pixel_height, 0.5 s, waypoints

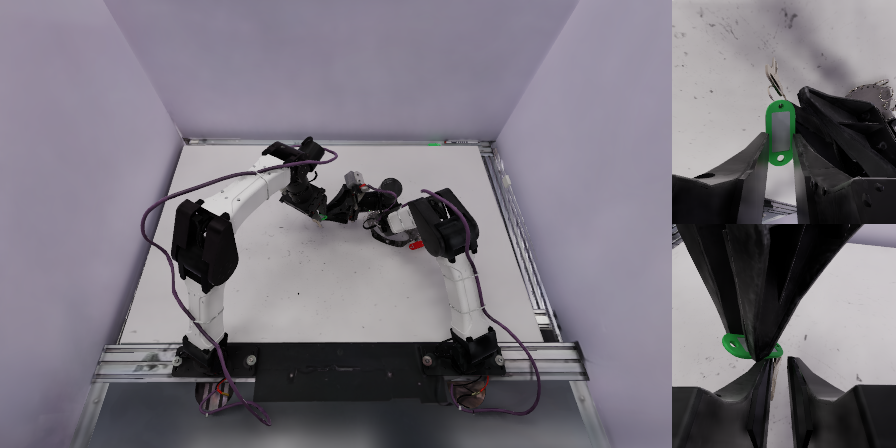R -33 748 487, -98 -7 -18, -18 -4 98, 10. L -46 726 469, 11 98 15, 54 -19 82, 20. Camera 854, 0 86 52, 100 0 0

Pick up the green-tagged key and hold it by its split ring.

R324212110501500501499 L317213135507500465480
